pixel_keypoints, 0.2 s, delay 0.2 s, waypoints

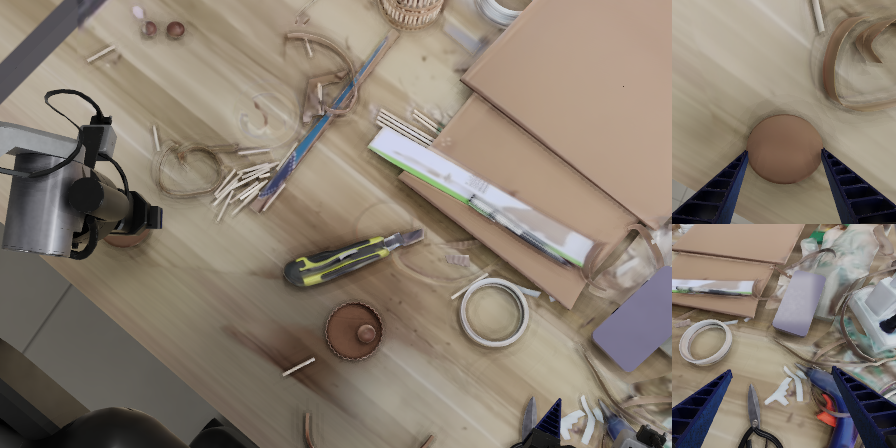R 312 236 877, 32 -55 77, 91 40 -9, 103. L -295 -3 1033, 1 5 100, 100 2 -1, 74. Camera 1023, 0 -24 -97

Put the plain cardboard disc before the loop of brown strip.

R758893500712764500814831500 L262490504327500504251498504
